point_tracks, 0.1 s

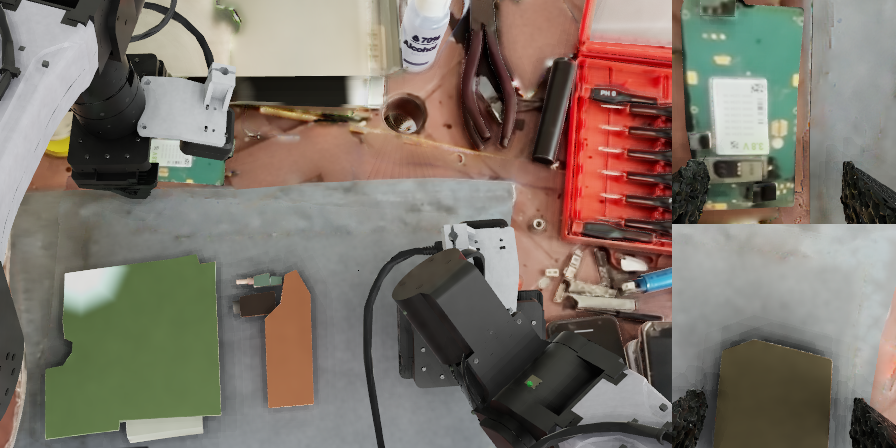R 105 79 877, -8 -19 98, 100 -6 7, 73. L -175 -59 894, 7 39 92, -1 92 -39, 65. Camera 872, 8 -29 -95
0: (487.9, 358.8, 0.760)
1: (403.7, 318.0, 0.874)
2: (508.8, 311.1, 0.880)
10: (101.4, 88.2, 0.784)
11: (135.0, 201.1, 0.877)
12: (143.7, 115.1, 0.910)

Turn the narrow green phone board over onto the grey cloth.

0: (501.5, 349.4, 0.715)
1: (409.4, 305.3, 0.828)
2: (519.9, 298.5, 0.836)
10: (105.4, 87.2, 0.794)
11: (140.6, 189.9, 0.894)
12: (148.4, 102.9, 0.920)
